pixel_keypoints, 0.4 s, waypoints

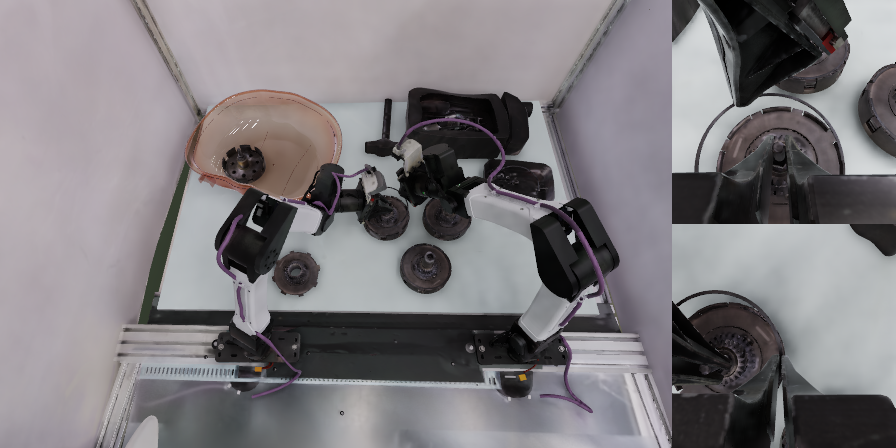R 174 -87 1004, -50 -20 84, 73 -62 28, 3. L 136 -47 995, 97 -6 25, 18 87 -46, 9. Camera 950, -6 -46 -88

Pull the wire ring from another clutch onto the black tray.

R596456505561448502565443500 L507478502551478508549469504
